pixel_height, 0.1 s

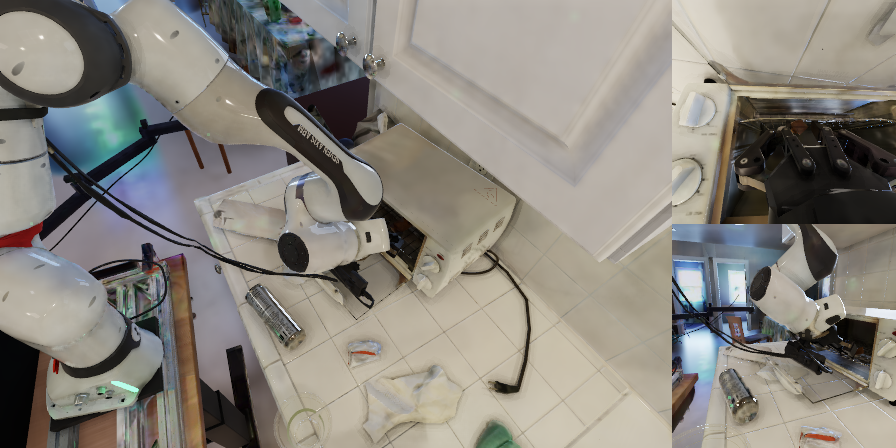R 136 676 508, 60 57 56, -67 -1 74, 41. Camera 755, 0 79 62, 100 0 0

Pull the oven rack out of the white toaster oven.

R388234078501501502499
